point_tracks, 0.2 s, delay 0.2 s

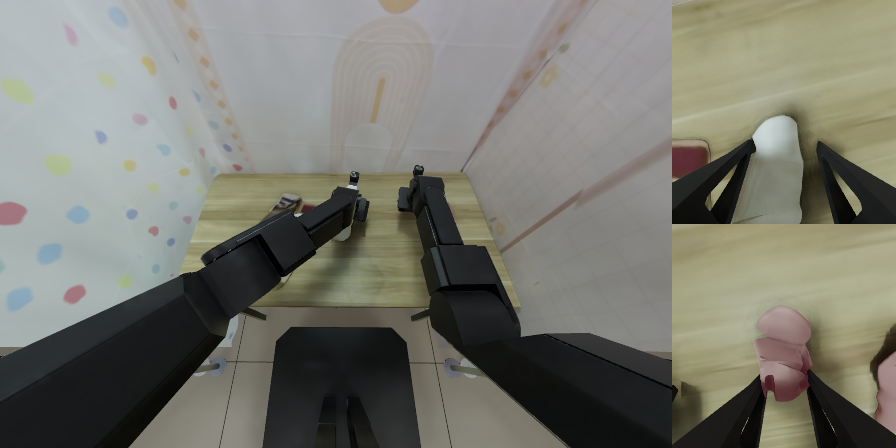R 241 -52 711, 5 24 97, 99 13 -9, 40. L 46 -43 730, 11 13 99, 97 21 -13, 75. Base. Camera 629, 0 -50 -87
0: (420.2, 194.9, 0.594)
1: (399.2, 207.2, 0.713)
2: (417.6, 209.4, 0.708)
10: (347.4, 203.3, 0.611)
11: (363.0, 214.2, 0.723)
12: (335.9, 208.5, 0.736)
base: (0.000, 0.000, 0.000)

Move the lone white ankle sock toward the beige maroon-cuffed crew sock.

0: (420.8, 211.0, 0.583)
1: (400.3, 222.4, 0.700)
2: (417.2, 224.6, 0.695)
10: (344.7, 203.4, 0.617)
11: (359.4, 214.3, 0.730)
12: (334.0, 209.0, 0.741)
base: (0.000, 0.000, 0.001)
